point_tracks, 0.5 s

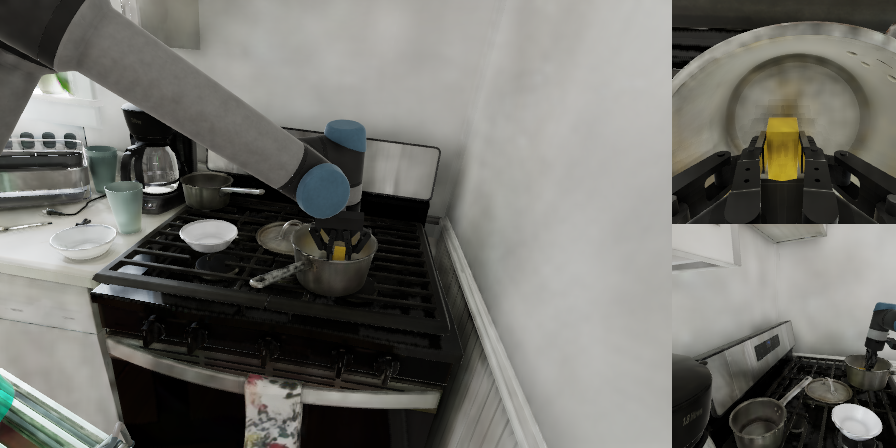R 6 76 806, -4 84 55, -100 -8 5, 25. Camera 498, 11 -90 -42
0: (341.5, 212.3, 0.740)
1: (348.9, 259.0, 0.805)
2: (328.7, 257.3, 0.807)

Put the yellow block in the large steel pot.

0: (340.6, 220.3, 0.748)
1: (343.0, 265.6, 0.812)
2: (332.2, 264.6, 0.814)
